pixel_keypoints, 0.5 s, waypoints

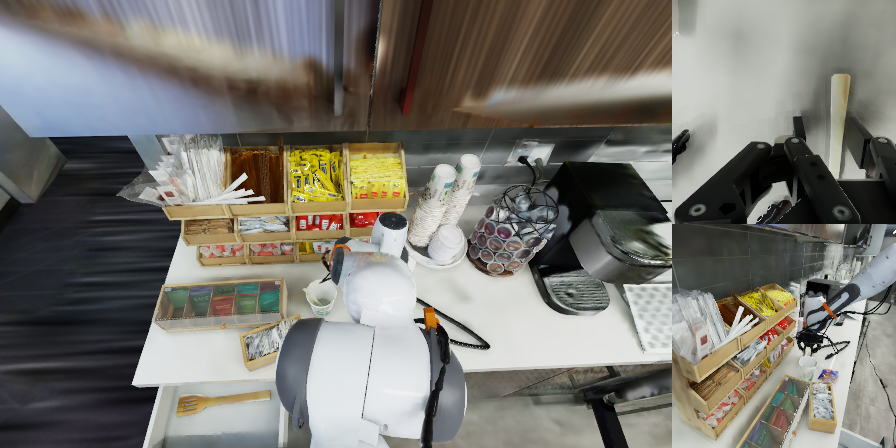R 128 208 1010, -2 64 77, -21 -76 62, 36. Camera 943, 1 -61 -79

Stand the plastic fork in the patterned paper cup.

R544566511542603517538584509
